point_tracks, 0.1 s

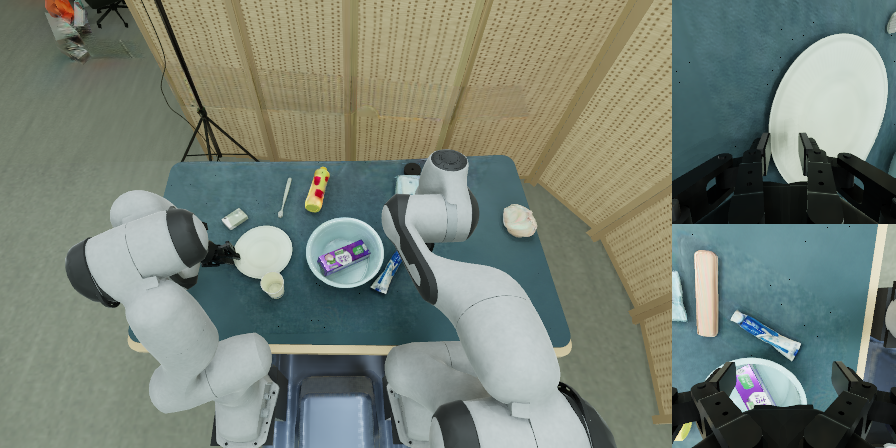R 222 43 1001, 1 51 86, 1 86 -51, 85. L -354 118 1272, 51 27 82, 79 -53 -32, 26. Camera 1188, -2 -50 -86
0: (427.4, 216.3, 0.898)
1: (416.1, 223.2, 1.028)
2: (421.0, 257.6, 0.974)
10: (204.2, 251.3, 1.174)
11: (237.1, 255.2, 1.265)
12: (227.6, 261.9, 1.279)

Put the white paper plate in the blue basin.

10: (205.6, 251.1, 1.183)
11: (237.5, 255.3, 1.276)
12: (227.9, 261.9, 1.289)
